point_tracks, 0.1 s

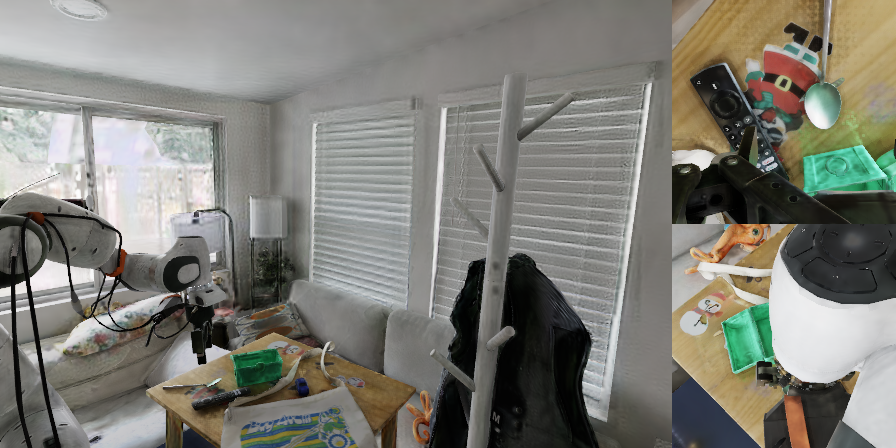R -368 373 1035, 6 99 16, -15 -15 98, 87. Camera 618, 3 -99 -13
0: (200.5, 315.8, 1.016)
1: (201.8, 366.0, 0.982)
2: (209.2, 347.0, 1.087)

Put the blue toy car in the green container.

0: (217.6, 315.0, 1.025)
1: (218.4, 364.9, 0.989)
2: (223.1, 346.6, 1.094)
